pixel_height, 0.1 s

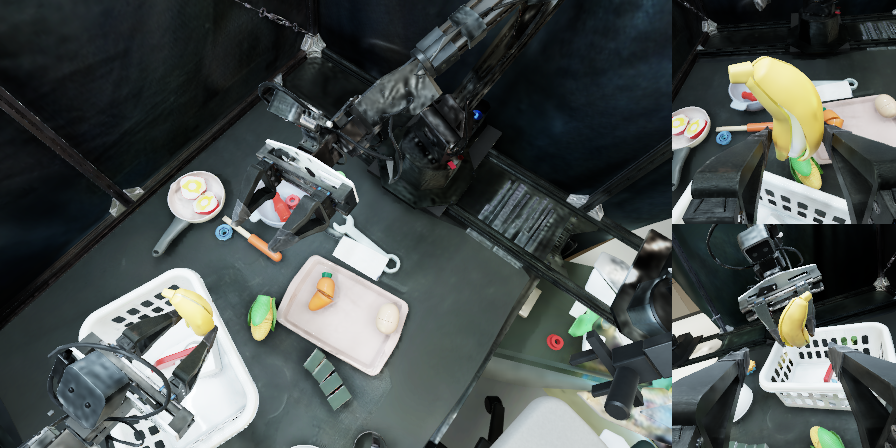R -95 412 165, -63 0 -78, -75 28 60, 59. L -174 475 64, 52 33 78, 82 6 -57, 35. Camera 707, 0 92 39, 100 0 0

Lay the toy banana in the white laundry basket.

R272220287502500498501 L188340225478490501489
